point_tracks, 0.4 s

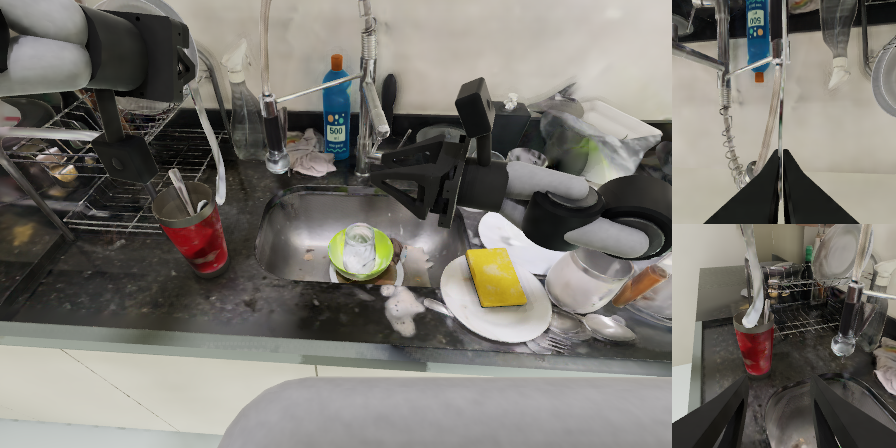R 61 -68 410, -91 -21 35, 40 -66 63, 40. L -165 -170 365, 21 -30 93, -97 -19 15, 2. Base. Camera 529, -1 -69 -72
0: (489.7, 185.7, 0.368)
1: (377.8, 183.4, 0.392)
2: (392.4, 156.4, 0.429)
10: (86.8, 48.2, 0.253)
11: (177.0, 68.5, 0.366)
12: (194.8, 70.9, 0.363)
base: (0.000, 0.000, 0.000)

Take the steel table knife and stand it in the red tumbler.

0: (493.7, 184.5, 0.371)
1: (382.4, 182.4, 0.397)
2: (397.2, 155.7, 0.434)
10: (37.3, 48.8, 0.253)
11: (138.7, 65.9, 0.366)
12: (155.3, 68.0, 0.363)
